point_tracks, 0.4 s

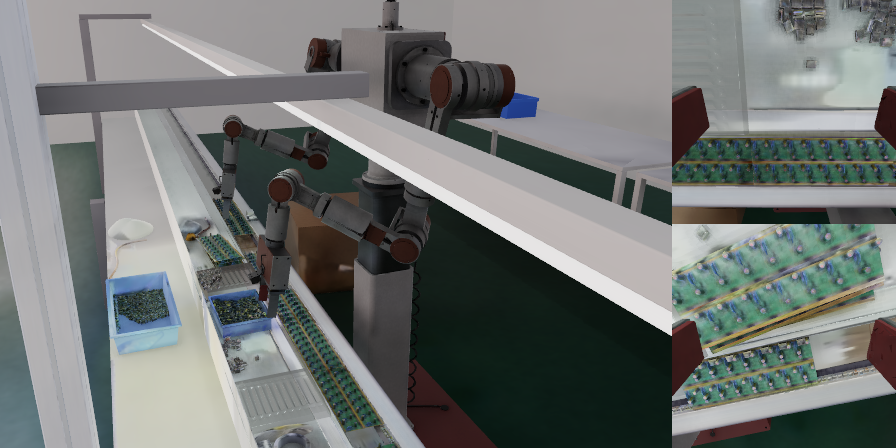R -392 -47 2202, -13 94 31, -11 -33 94, 84. L -170 199 1532, -14 94 30, -34 -33 88, 84. Base. Camera 886, 0 -94 -34
0: (229.1, 178.4, 2.164)
1: (225.7, 215.3, 2.153)
2: (227.3, 206.4, 2.250)
10: (272.9, 259.3, 1.497)
11: (262.7, 295.0, 1.578)
12: (272.6, 313.6, 1.486)
base: (0.000, 0.000, 0.000)

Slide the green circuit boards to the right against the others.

0: (238.4, 183.4, 2.201)
1: (230.6, 218.2, 2.204)
2: (243.4, 211.9, 2.280)
base: (0.000, 0.000, -0.001)
